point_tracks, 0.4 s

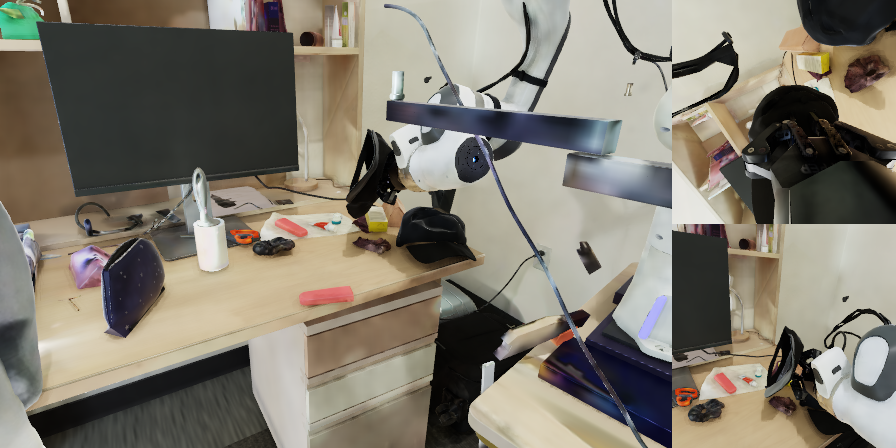R 105 -110 969, -32 -3 95, -28 96 -7, 31. Camera 446, 0 -93 -37
0: (405.2, 172.4, 0.856)
1: (383.6, 167.0, 0.971)
2: (377.8, 187.4, 0.968)

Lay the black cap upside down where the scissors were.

0: (393.4, 181.9, 0.863)
1: (370.0, 180.2, 0.975)
2: (365.1, 186.6, 0.972)
